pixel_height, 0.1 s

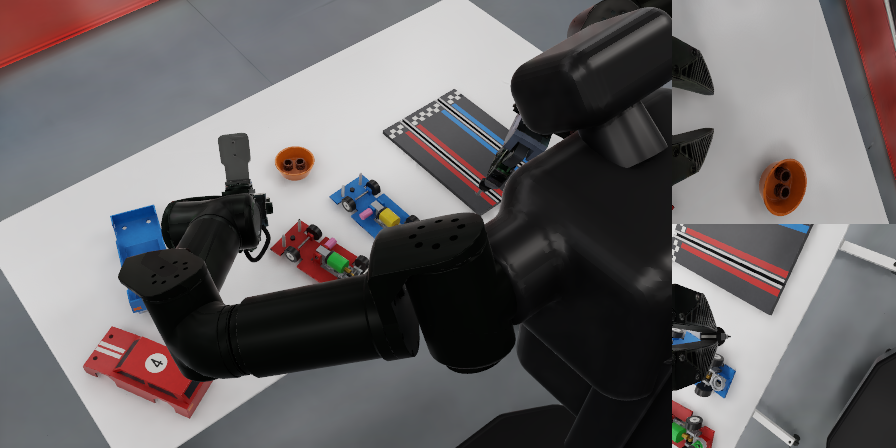R 249 1028 913, -31 94 13, -39 0 -92, 7. L -178 1123 937, -10 72 68, 99 1 14, 33. Camera 1170, -1 78 62, 100 1 0

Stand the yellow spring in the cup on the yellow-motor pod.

R489180142500500500493 L238213046501496500501
